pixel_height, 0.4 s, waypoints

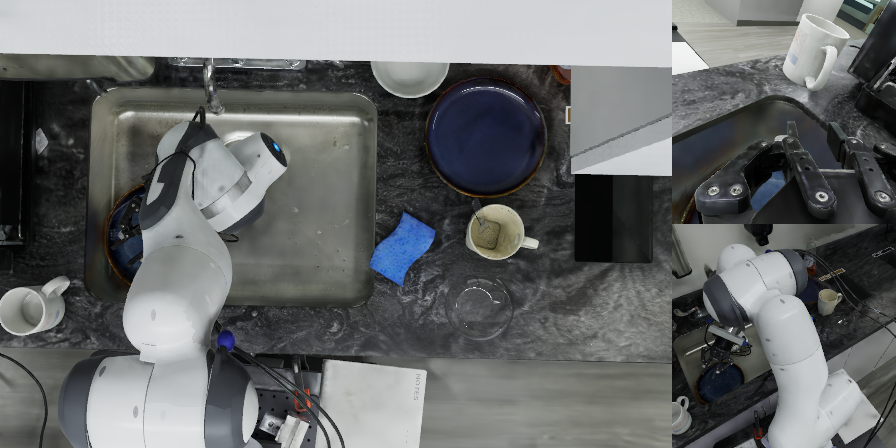R -369 1324 10, -79 39 -47, -59 -31 74, 35. Camera 1509, 0 100 4, 100 0 0

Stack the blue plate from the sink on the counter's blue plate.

R189248150564489494494
